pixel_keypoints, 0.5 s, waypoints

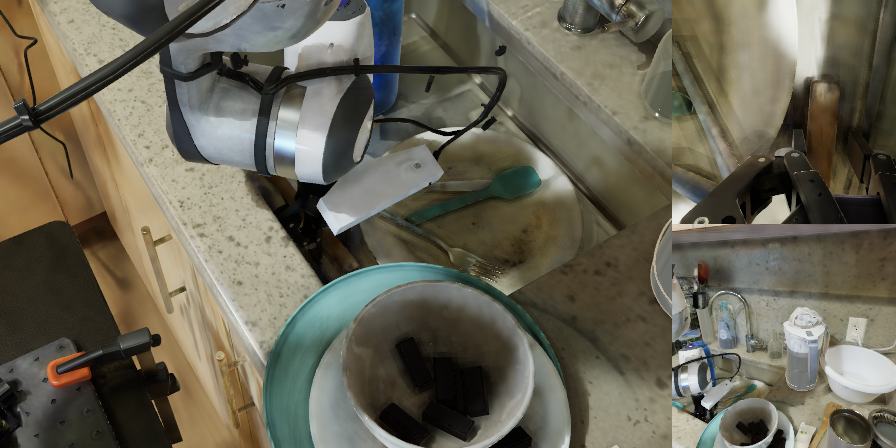R -8 21 1048, 0 65 76, -82 44 -37, 37. Camera 884, 0 -58 -82

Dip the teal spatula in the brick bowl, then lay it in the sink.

R498354428522448438473486434
